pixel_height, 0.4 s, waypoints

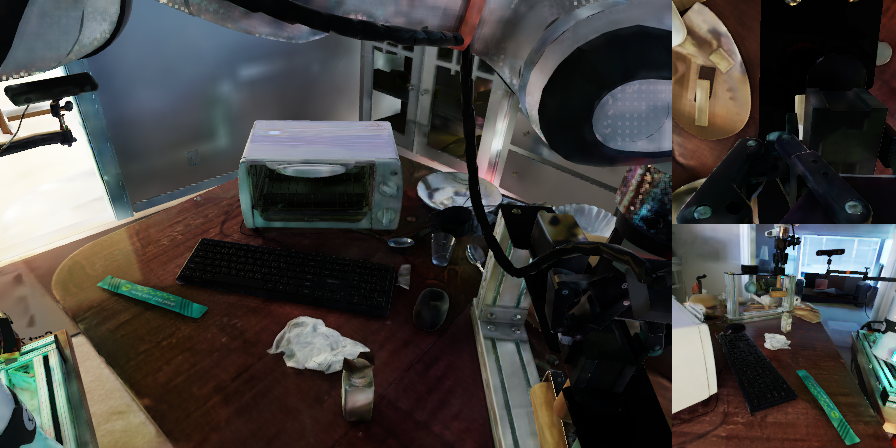R 261 365 292, -2 100 1, -99 -2 17, 56. Camera 655, 0 57 82, 100 0 0

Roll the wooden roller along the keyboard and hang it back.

R593354290499501499450
